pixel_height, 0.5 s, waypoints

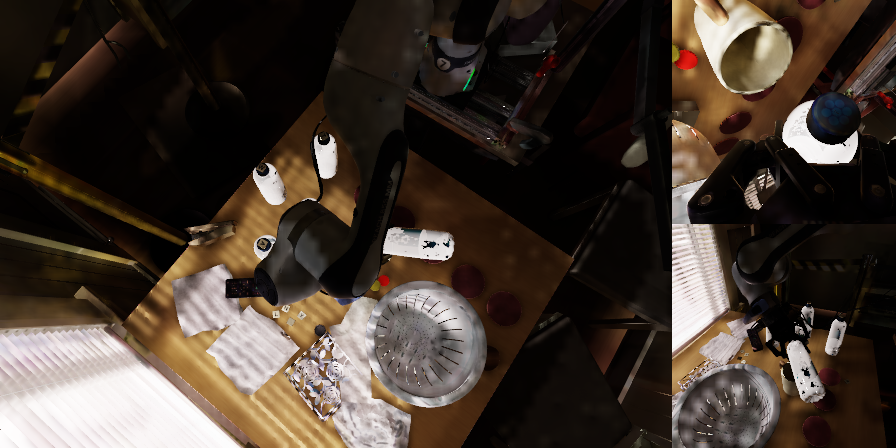R 112 807 159, 67 64 36, 6 -54 84, 61. Camera 1009, -1 97 23, 100 1 0

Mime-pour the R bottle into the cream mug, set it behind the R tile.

R406241188500505472460
